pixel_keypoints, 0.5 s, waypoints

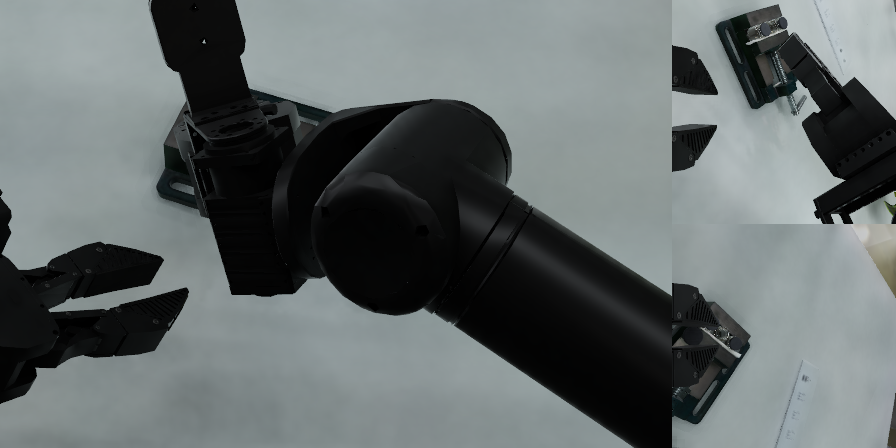R -93 -81 783, -23 -26 94, 94 -30 15, 18. L -136 49 731, 59 -12 80, 63 68 -37, 29. Camera 772, 0 -47 -88

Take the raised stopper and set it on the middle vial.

R391369532365334530388326526 L187640501341631500301556502
